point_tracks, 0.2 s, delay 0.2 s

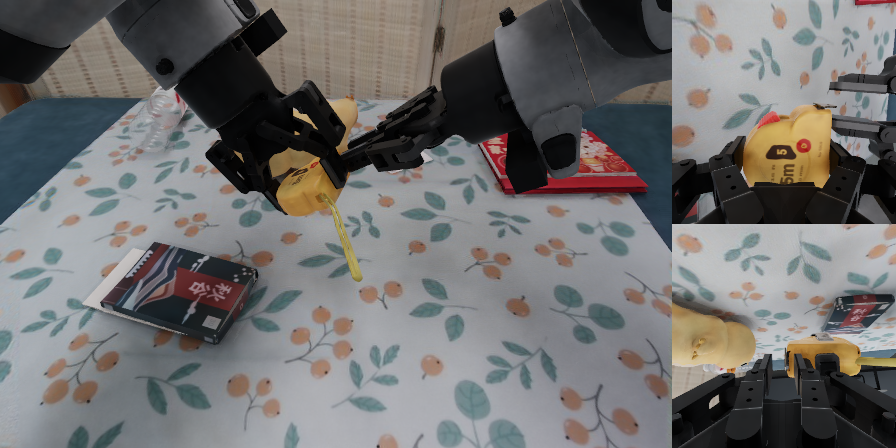R 28 -77 410, -76 26 60, -35 62 -71, 21. L -27 -36 410, 57 69 44, 79 -31 -53, 66. Camera 357, -1 -75 -66
0: (471.9, 100.7, 0.339)
1: (367.8, 142.0, 0.425)
2: (356.1, 160.8, 0.396)
10: (232.8, 94.4, 0.356)
11: (342.9, 174.4, 0.387)
12: (281.5, 203.5, 0.432)

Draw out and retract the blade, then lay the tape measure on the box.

0: (476.0, 97.5, 0.336)
1: (367.6, 144.3, 0.415)
2: (361.9, 153.6, 0.400)
10: (234.7, 93.5, 0.355)
11: (329.7, 181.2, 0.396)
12: (296.6, 197.0, 0.420)
